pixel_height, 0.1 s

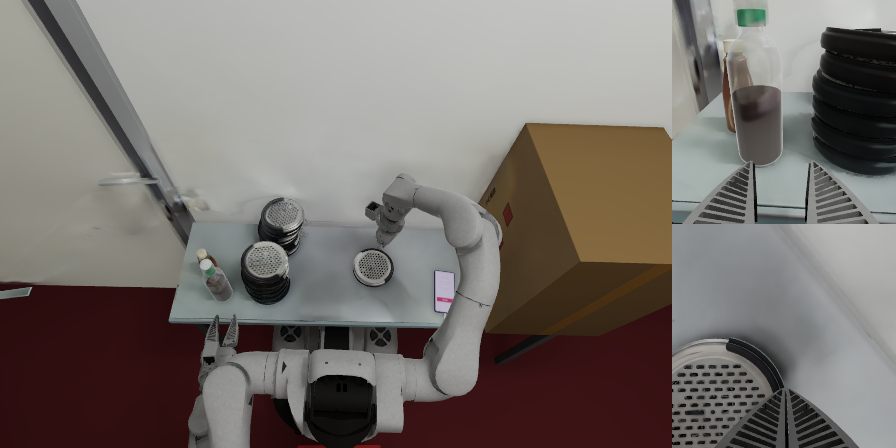R 205 1232 673, -1 100 9, 67 -6 74, 0. L -327 1228 388, -6 34 94, 100 0 6, 47. Camera 1295, 2 85 53, 100 -3 0

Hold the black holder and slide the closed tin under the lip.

R385249076491509499500 L226319067500500500501
